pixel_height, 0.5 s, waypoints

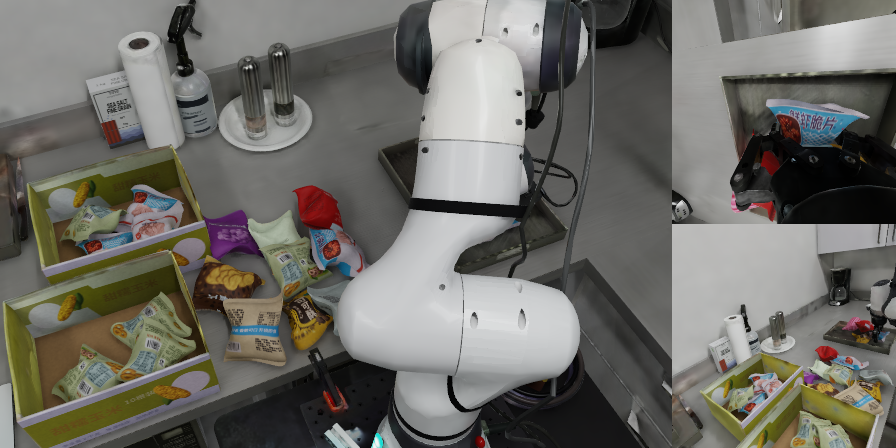R 306 1076 906, 24 97 7, -91 25 -34, 79. Camera 1103, -1 76 65, 100 1 0

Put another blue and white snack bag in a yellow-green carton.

R493224050500500500499
